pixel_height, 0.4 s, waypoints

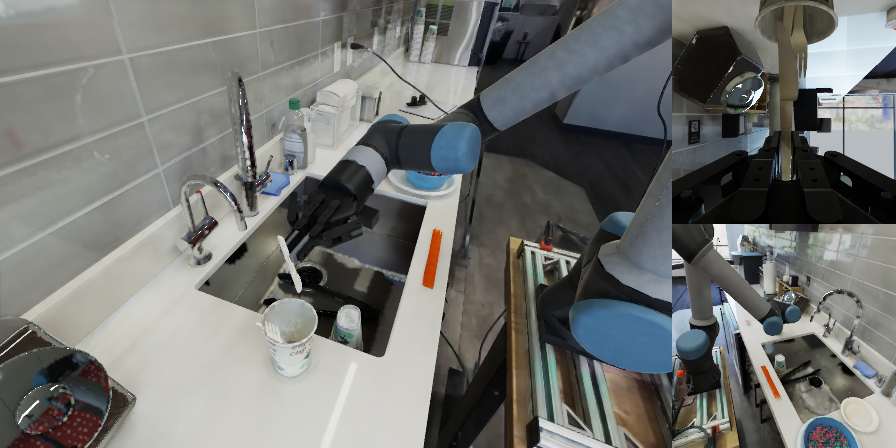R -38 299 336, -53 26 -80, 83 0 -55, 9. Camera 532, 3 61 79, 100 -5 0

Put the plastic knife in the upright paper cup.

R288295161499499500491
